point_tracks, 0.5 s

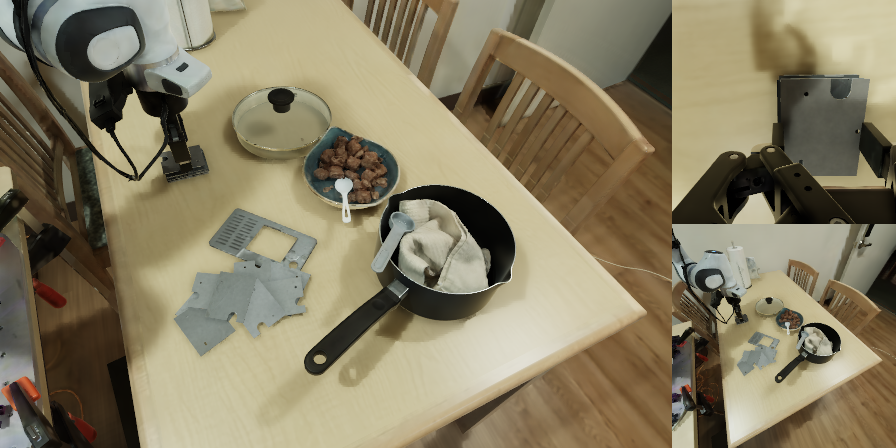R -288 -128 789, -4 62 79, -38 -74 56, 58. Camera 586, 4 -61 -79
0: (165.4, 102.2, 0.695)
1: (186.8, 169.9, 0.768)
2: (179.5, 143.0, 0.811)

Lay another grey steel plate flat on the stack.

0: (166.6, 103.4, 0.698)
1: (187.5, 168.4, 0.774)
2: (181.4, 145.9, 0.811)
